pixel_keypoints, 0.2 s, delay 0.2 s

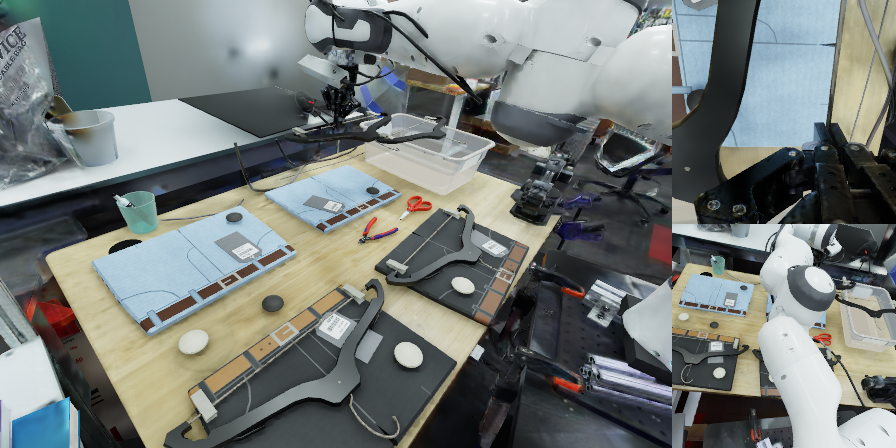R 6 -284 914, -8 71 70, -70 -54 46, 5. Camera 481, 7 -83 -56

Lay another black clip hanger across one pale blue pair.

R483297467484365473480360469
